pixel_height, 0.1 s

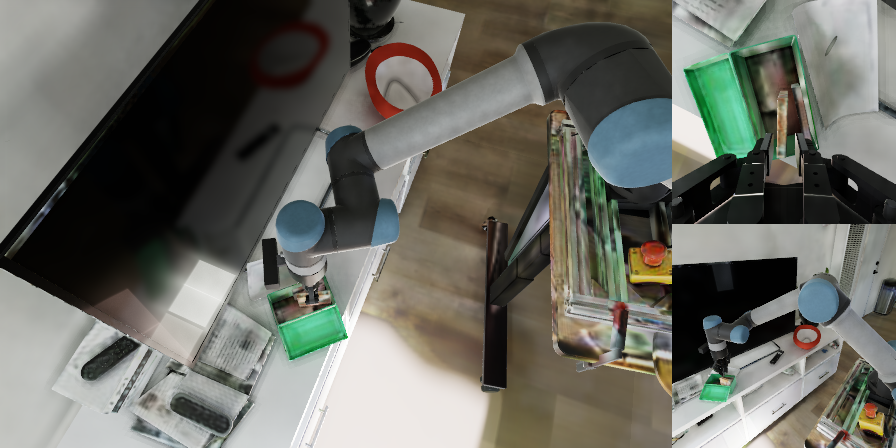R -65 888 300, 0 100 -1, -13 1 99, 21. Camera 1215, -1 89 45, 100 2 0

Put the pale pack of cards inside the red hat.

R312287321500502500499
